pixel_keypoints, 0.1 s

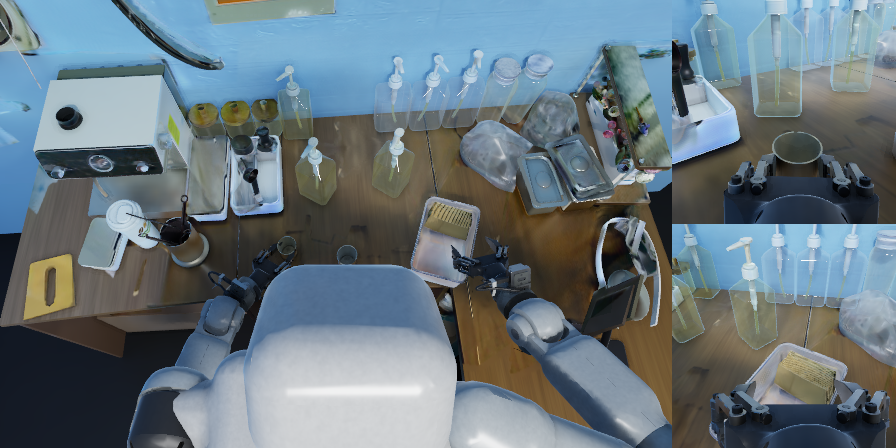R 328 46 1150, -19 -47 86, 97 -23 8, 89. L -135 65 1320, 48 -59 65, 86 46 -22, 46. Camera 1276, -2 -40 -91

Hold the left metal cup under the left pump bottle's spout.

L428576500455536504450532496
